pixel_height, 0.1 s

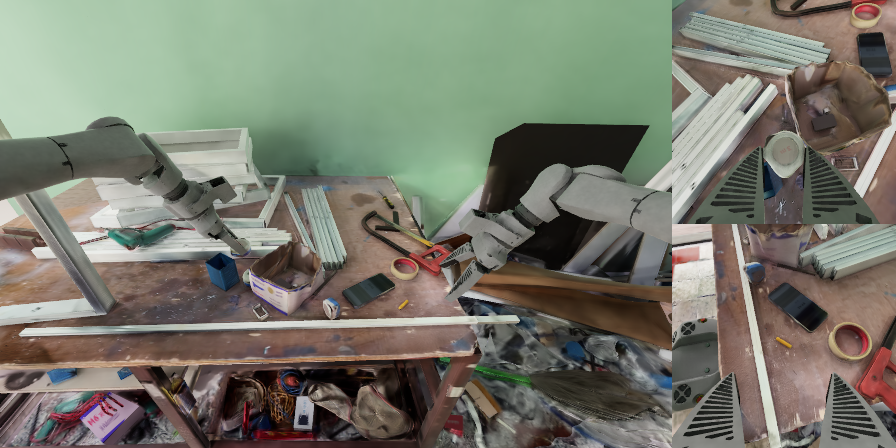R 307 526 537, -46 88 10, 22 0 98, 119. L -280 476 626, 26 89 37, 62 14 -77, 53. Base. Camera 655, 0 54 84, 100 -1 0

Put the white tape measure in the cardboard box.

L258239178502493500460 B500500500
